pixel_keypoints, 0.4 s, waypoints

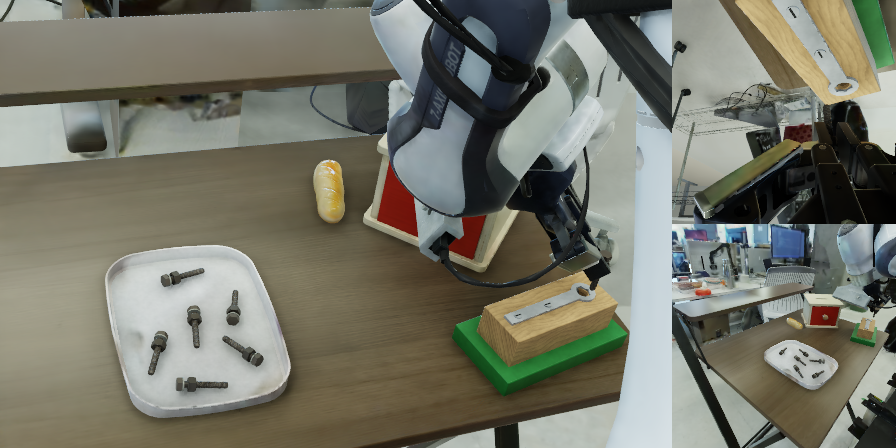R 243 36 935, 55 64 53, -1 -63 77, 13. Camera 690, 15 -76 -63

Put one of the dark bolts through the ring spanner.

R692423515754554520749534509
